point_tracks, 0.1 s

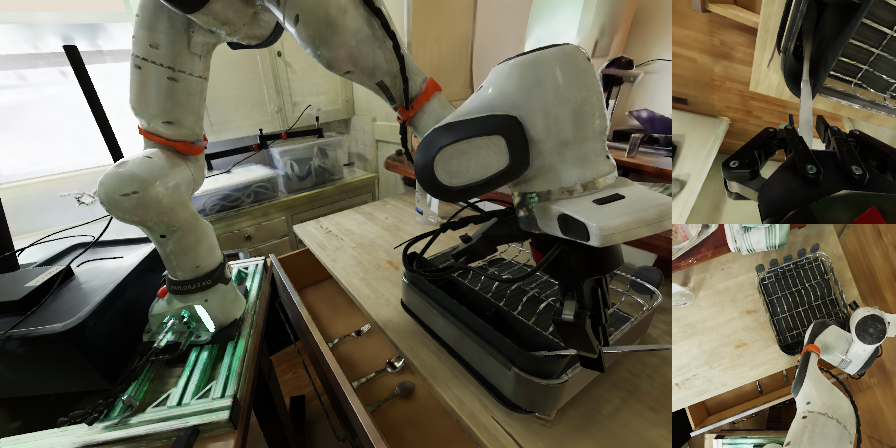R 312 152 329, 34 92 17, 73 -37 57, 35. Camera 497, -11 -89 -44
0: (575.6, 260.4, 0.309)
1: (589.4, 365.1, 0.314)
2: (598.1, 336.0, 0.345)

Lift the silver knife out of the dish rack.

0: (577.3, 260.6, 0.307)
1: (593.2, 356.0, 0.323)
2: (596.3, 345.3, 0.334)
